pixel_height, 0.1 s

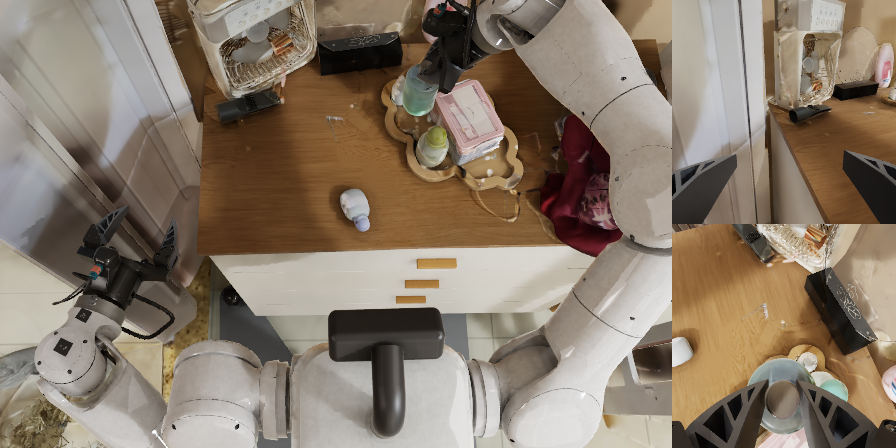R 160 891 542, -45 89 13, 28 0 96, 22. L -304 966 306, 26 26 93, 97 -2 -26, 90. Camera 1083, 1 96 30, 100 -1 0

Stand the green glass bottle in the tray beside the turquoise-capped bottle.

R427071188500500501478 L148219117
